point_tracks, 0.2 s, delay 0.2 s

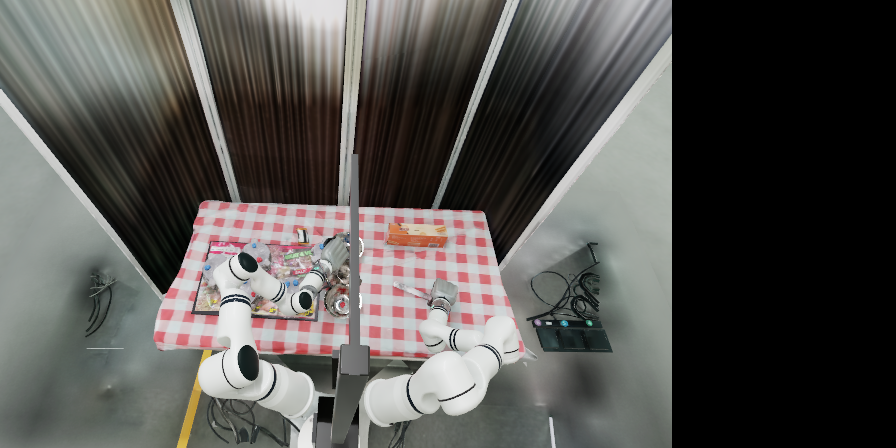R 340 267 1447, -45 33 83, 41 -75 52, 24, tips -22 99 111, -39 119 135, -35 88 77, -47 85 61, -66 89 51. L -29 117 1397, -27 29 92, 74 -55 39, 93, tips 9 77 135, 22 156 141, 29 86 94, 42 85 73, 60 88 60. Camera 1352, 2 -56 -83
0: (453.7, 291.9, 1.347)
1: (428.9, 303.3, 1.436)
2: (432.4, 293.1, 1.458)
3: (-0.022, 0.099, 0.111)
4: (-0.039, 0.119, 0.135)
5: (-0.035, 0.088, 0.077)
6: (-0.047, 0.085, 0.061)
7: (-0.066, 0.089, 0.051)
10: (337.3, 250.0, 1.286)
11: (339.7, 248.4, 1.419)
12: (315.4, 267.6, 1.375)
13: (0.009, 0.077, 0.135)
14: (0.022, 0.156, 0.141)
15: (0.029, 0.086, 0.094)
16: (0.042, 0.085, 0.073)
17: (0.060, 0.088, 0.060)

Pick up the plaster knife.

0: (453.8, 291.8, 1.347)
1: (430.0, 300.3, 1.442)
2: (431.6, 295.6, 1.453)
10: (355.9, 255.6, 1.285)
11: (353.4, 255.4, 1.412)
12: (335.3, 271.2, 1.376)
13: (0.009, 0.076, 0.135)
